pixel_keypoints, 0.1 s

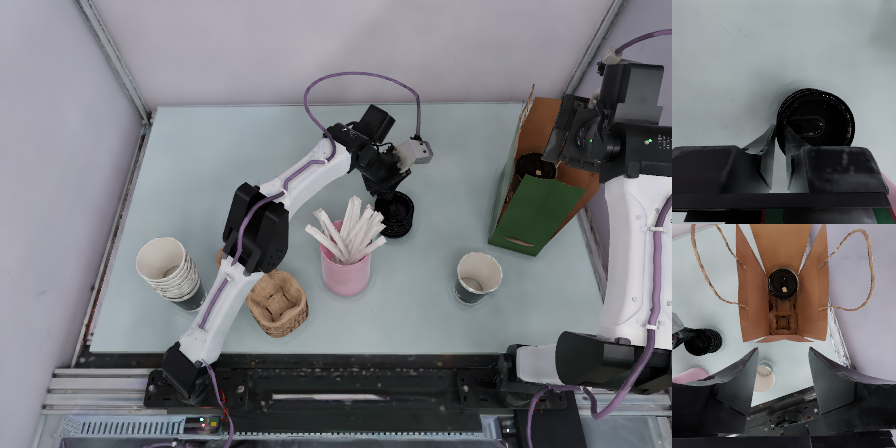R 391 -115 753, 26 -26 93, 94 27 -19, 60. L 124 -73 1057, 61 29 73, 23 82 -52, 11. Camera 957, -3 -50 -86

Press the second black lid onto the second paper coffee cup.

R754411500710387500763406499 L510406455546441458543428455
